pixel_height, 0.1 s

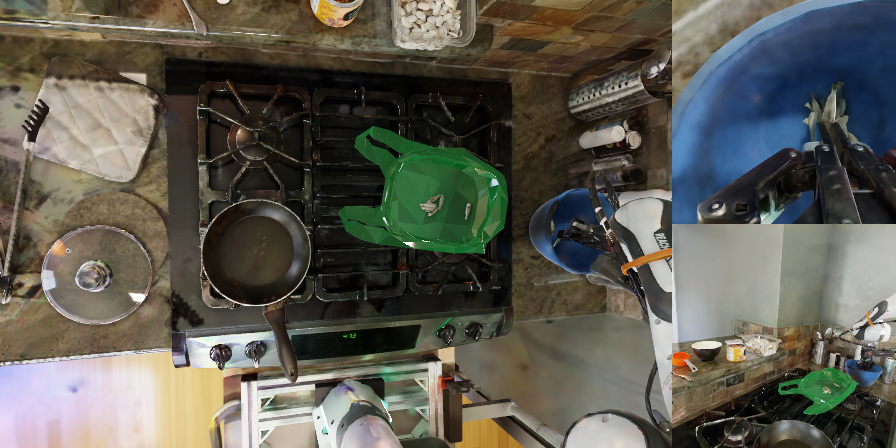R 717 721 -38, -2 100 -1, -89 -1 45, 6. Camera 770, 21 98 -1, 98 -21 0

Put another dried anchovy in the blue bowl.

R563234042501499498514
